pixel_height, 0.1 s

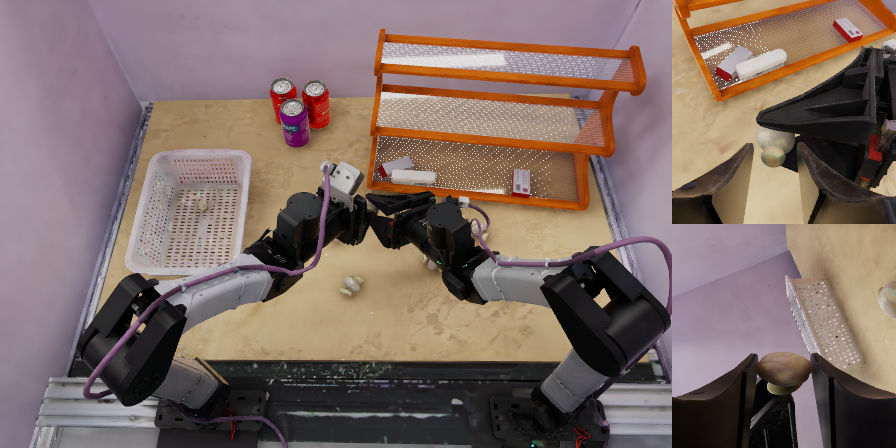R 40 808 513, -52 28 80, -7 93 -37, 42. L 20 790 498, 64 25 73, 77 -12 -63, 35. Camera 963, -4 86 51, 100 4 0

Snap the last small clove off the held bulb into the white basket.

R373208154500499500458 L363209171499500501501
